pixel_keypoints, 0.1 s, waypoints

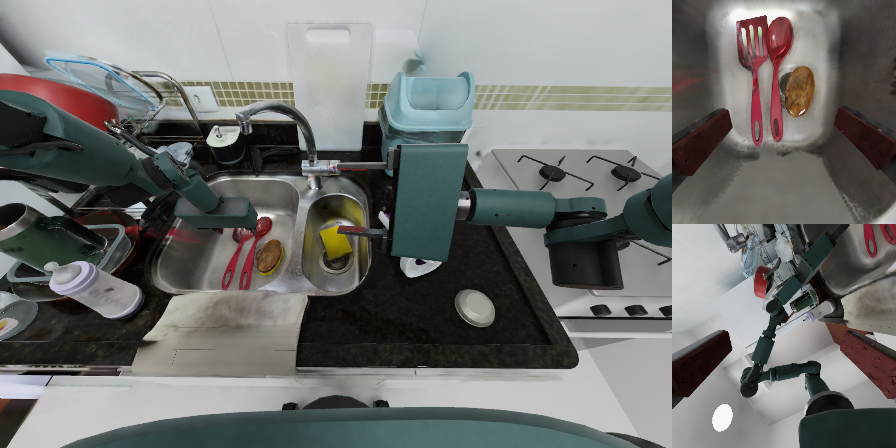R 16 -35 332, -98 -7 21, 1 93 36, 85. L -270 17 624, -2 39 92, 100 1 2, 83. Base. Head 0 52. Camera 512, 0 -62 -78

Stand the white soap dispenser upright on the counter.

R598472502511406500510516504 L368482391413510414375510415 B500500500 E500495
